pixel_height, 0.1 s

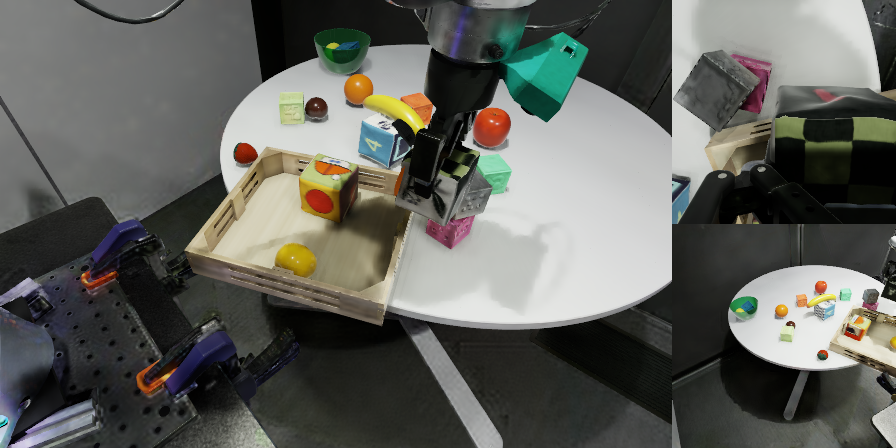R 130 328 418, -2 100 2, -55 1 -84, 77. Camera 498, 0 70 71, 100 0 0

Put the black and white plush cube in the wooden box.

R370174169498466497460
